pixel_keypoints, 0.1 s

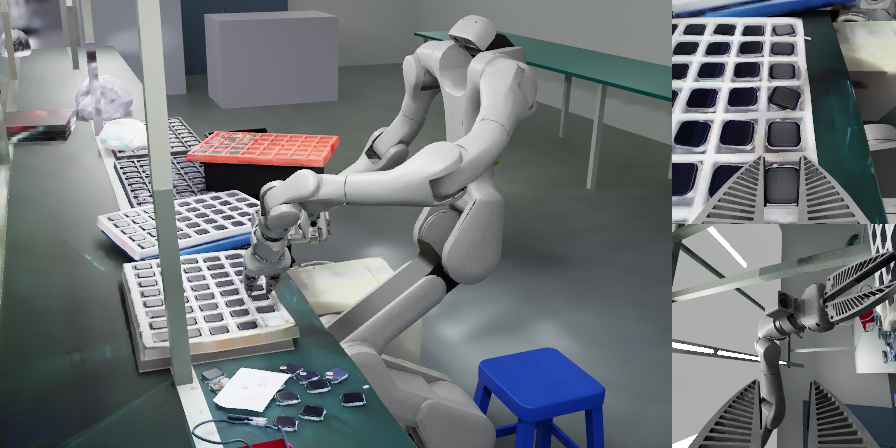R -59 -1 1949, 1 -1 -100, 12 99 -1, 54. L -183 156 1877, -20 59 78, 94 -10 32, 36. Camera 861, 0 -94 -34

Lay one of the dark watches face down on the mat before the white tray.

R477500500474475500478523500 L430548498434588497414591499
